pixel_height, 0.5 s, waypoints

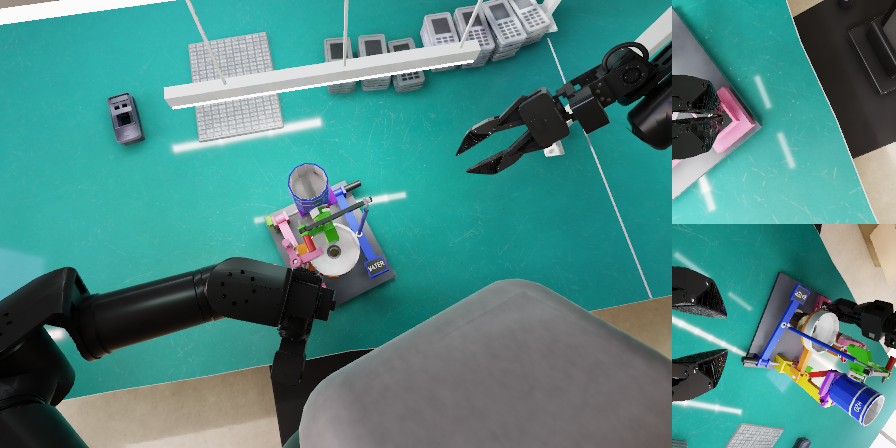R 239 640 302, -70 68 -23, -59 -37 72, 32. L -37 816 62, 6 100 6, -97 5 24, 0. Camera 861, 0 96 27, 100 0 0

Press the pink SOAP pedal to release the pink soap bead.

R467160221 L316305030498499502500
